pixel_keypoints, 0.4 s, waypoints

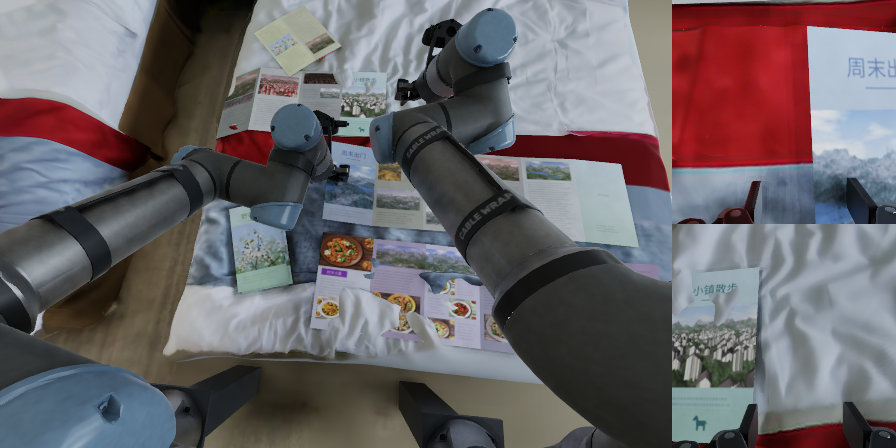R 192 -294 737, -7 -10 99, 99 9 8, 60. L -30 -112 775, 11 12 99, 99 8 -12, 61. Camera 738, -4 -29 -96

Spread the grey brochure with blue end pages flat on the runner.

R595292509561315508590321507 L478399481501425484473422484
